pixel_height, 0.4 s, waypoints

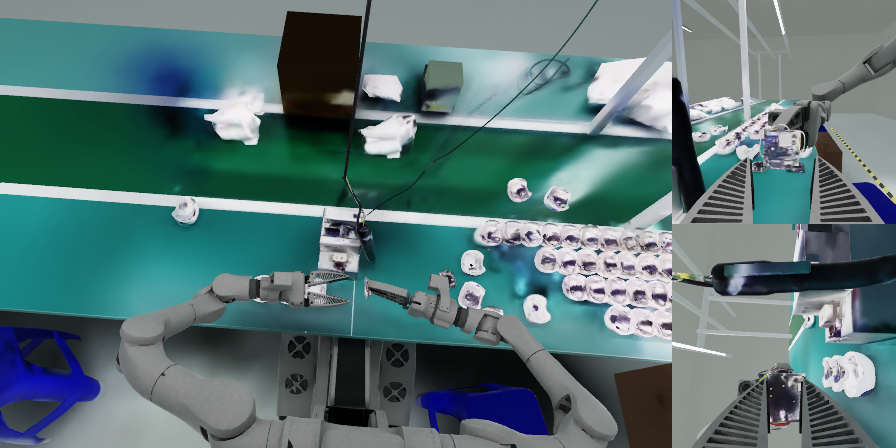R 128 1132 367, -94 3 34, 4 100 3, 32. L 44 1133 359, 100 5 1, 1 0 -100, 62. Camera 1306, 2 89 45, 100 -2 0

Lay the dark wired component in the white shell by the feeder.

R371287176497502504493 L346290177500500495501
